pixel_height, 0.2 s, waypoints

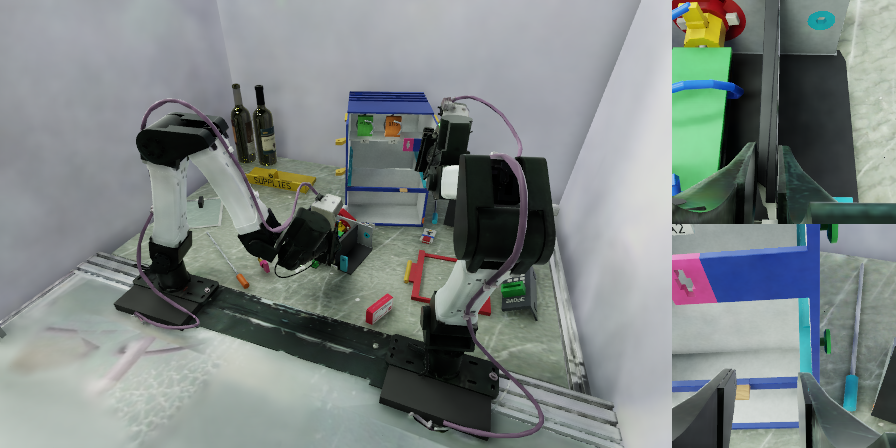R 224 377 813, 5 11 99, 99 10 -6, 26. L -2 559 711, 52 25 82, 84 -1 -54, 8. Camera 627, 0 58 82, 100 0 0

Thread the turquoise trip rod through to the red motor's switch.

R430170220501499496501 L335245065499501502492
